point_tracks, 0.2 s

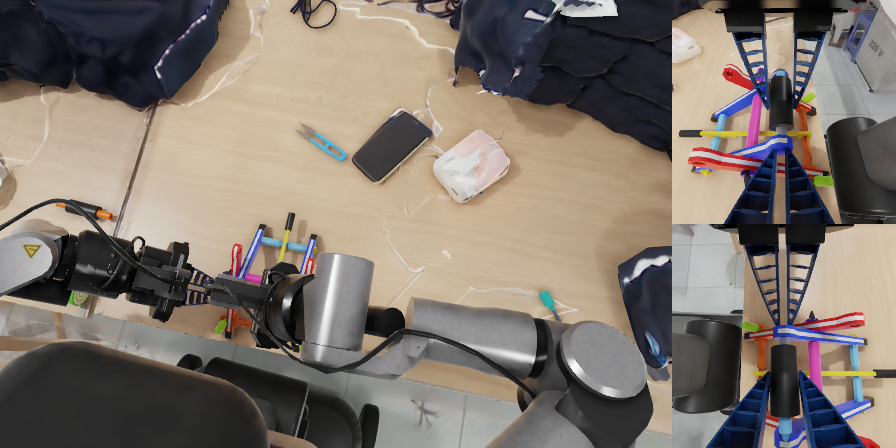R -120 126 775, -46 10 88, 19 -96 21, 27. L -187 115 789, 83 28 47, -20 96 -22, 7. Camera 911, 0 -22 -98
0: (289.1, 305.4, 0.669)
1: (258.2, 316.4, 0.770)
2: (264.6, 287.7, 0.780)
10: (147.7, 277.3, 0.733)
11: (220.0, 302.1, 0.786)
12: (224.2, 285.9, 0.792)

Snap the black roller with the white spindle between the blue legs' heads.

0: (296.7, 306.6, 0.677)
1: (262.2, 308.2, 0.777)
2: (265.0, 295.9, 0.781)
10: (147.7, 277.3, 0.732)
11: (220.0, 302.1, 0.786)
12: (224.1, 286.0, 0.792)
